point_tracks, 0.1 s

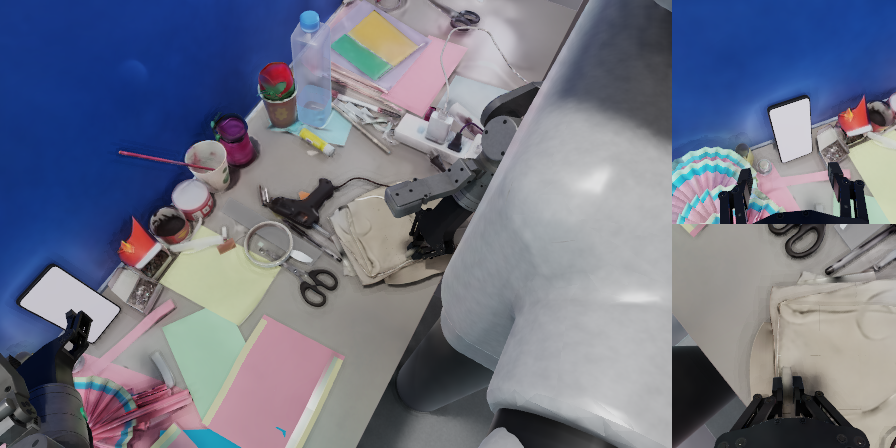R 135 47 779, -42 62 66, -38 -78 50, 9. L -347 139 541, -54 -26 80, 73 -62 29, 72. Camera 763, 0 -45 -90
0: (457.2, 205.7, 0.700)
1: (419.2, 258.5, 0.772)
2: (411.2, 244.5, 0.786)
10: (46.2, 397.9, 0.445)
11: (78.2, 314.6, 0.555)
12: (6.8, 368.8, 0.528)

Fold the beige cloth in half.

0: (454.5, 195.3, 0.689)
1: (416.1, 250.9, 0.757)
2: (410.5, 241.7, 0.768)
